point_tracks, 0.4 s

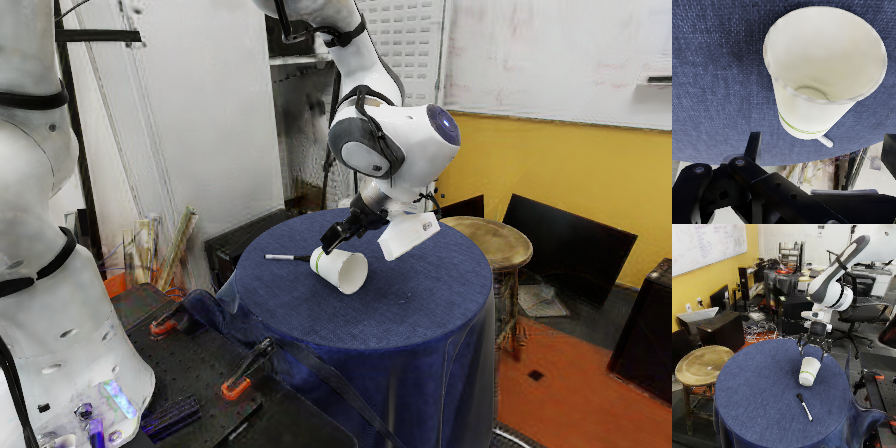R 11 40 752, -40 51 76, -73 33 -60, 88. Camera 475, -3 -89 -45
0: (368.3, 212.0, 0.661)
1: (359.2, 234.0, 0.784)
2: (321.8, 253.1, 0.719)

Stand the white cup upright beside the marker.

0: (368.2, 225.8, 0.673)
1: (359.6, 245.5, 0.797)
2: (322.7, 265.3, 0.731)
